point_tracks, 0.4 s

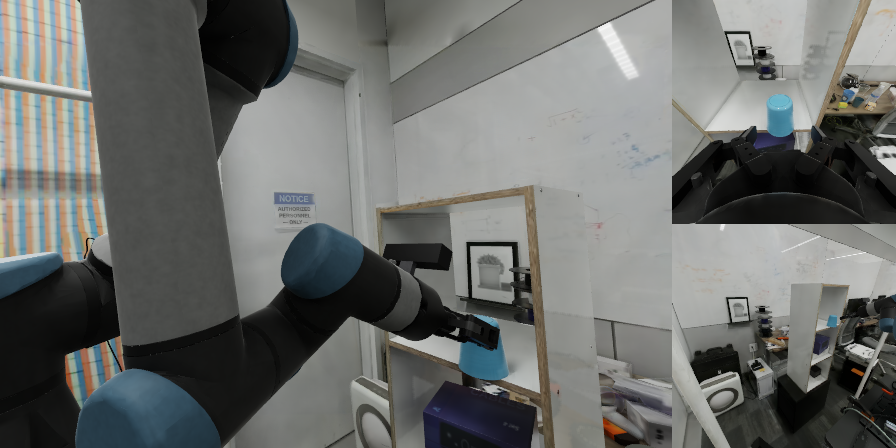R 187 167 418, 73 46 50, 60 -6 -80, 85. Camera 254, -7 -100 3
0: (412.5, 309.2, 0.358)
1: (429.0, 325.4, 0.460)
2: (495.4, 343.3, 0.376)

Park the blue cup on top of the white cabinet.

0: (424.8, 313.0, 0.379)
1: (437.8, 327.6, 0.482)
2: (502.5, 345.0, 0.398)
